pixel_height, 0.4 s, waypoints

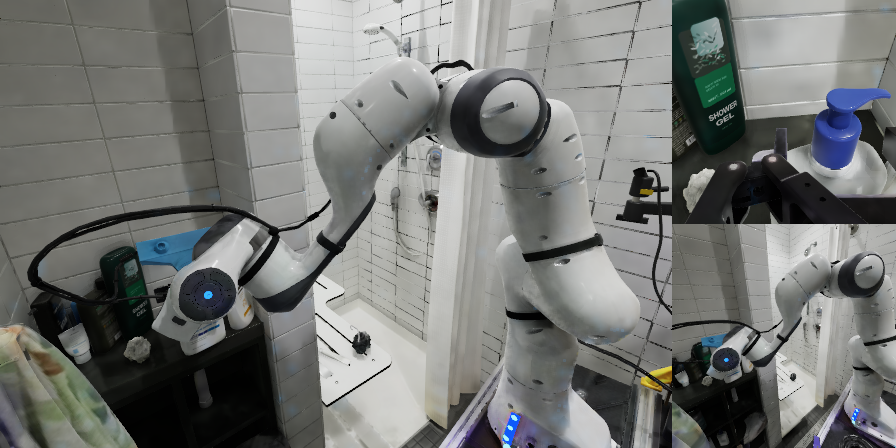R -334 351 633, -47 39 79, 86 0 51, 72. Camera 639, -2 34 94, 100 4 0

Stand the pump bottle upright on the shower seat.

R191281291501498500446
